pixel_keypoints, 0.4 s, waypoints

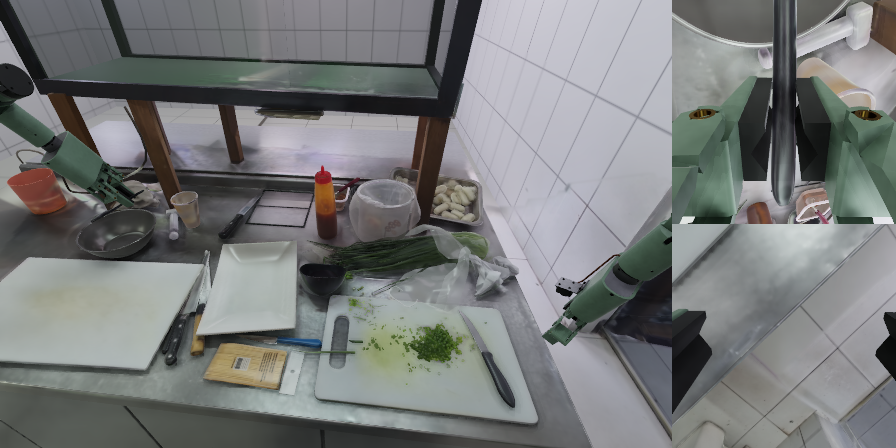R 447 202 643, -1 64 77, 76 -50 42, 75. L -559 -70 858, 30 52 80, -14 -81 57, 11. Base. Head 0 37. Camera 631, -1 -80 -60

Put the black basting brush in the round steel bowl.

R758608500710673500731628500 L256424512297462509296471514 B500500500
